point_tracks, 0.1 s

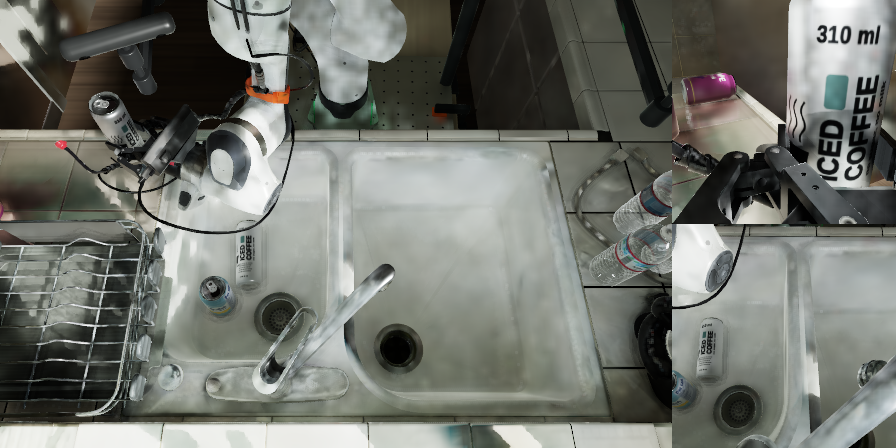R -430 -178 903, -91 -37 17, 40 -81 42, 59. Camera 839, 0 -41 -91
0: (172.3, 155.4, 0.883)
1: (108.9, 149.5, 0.886)
2: (132.9, 120.7, 0.920)

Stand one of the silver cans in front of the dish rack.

0: (176.7, 162.2, 0.907)
1: (116.4, 157.1, 0.916)
2: (138.6, 128.1, 0.945)
